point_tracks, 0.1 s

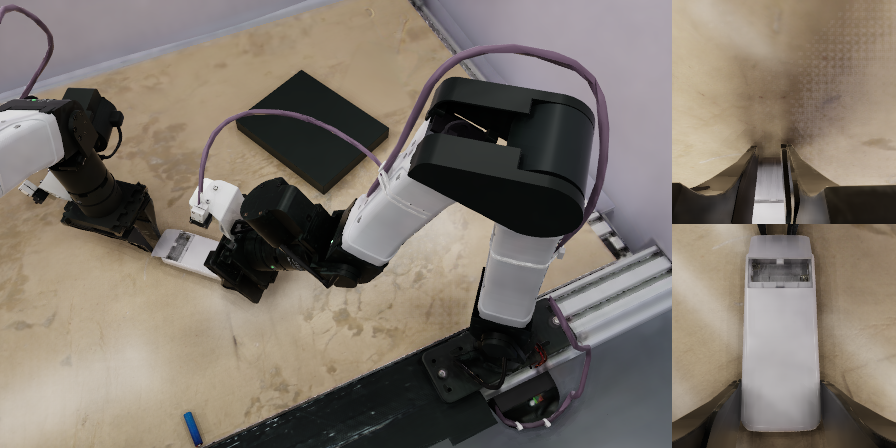R -146 55 798, -78 5 62, 32 -82 47, 54. L -283 22 830, 4 53 85, 31 -81 50, 21. Camera 731, -1 -52 -86
0: (295.3, 262.1, 0.723)
1: (222.8, 285.2, 0.780)
2: (244.0, 240.9, 0.815)
10: (115.1, 192.0, 0.728)
11: (152.0, 227.7, 0.840)
12: (139.1, 250.2, 0.820)

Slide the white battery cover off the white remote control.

0: (296.2, 263.6, 0.724)
1: (231.1, 274.2, 0.793)
2: (240.6, 254.9, 0.808)
10: (114.3, 187.5, 0.726)
11: (149.3, 223.7, 0.837)
12: (135.8, 245.7, 0.818)
